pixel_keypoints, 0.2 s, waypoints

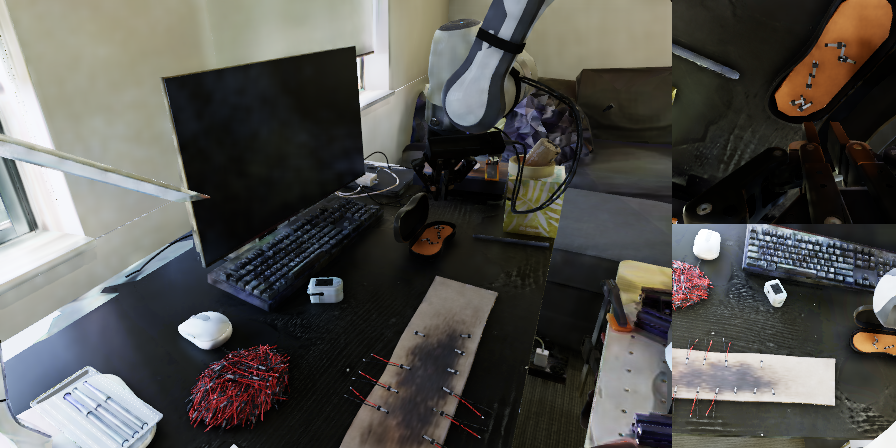R 220 -64 987, 5 78 63, -99 10 -4, 14. Camera 497, -5 -90 -44

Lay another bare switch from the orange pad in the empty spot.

R610421523611486529594490525
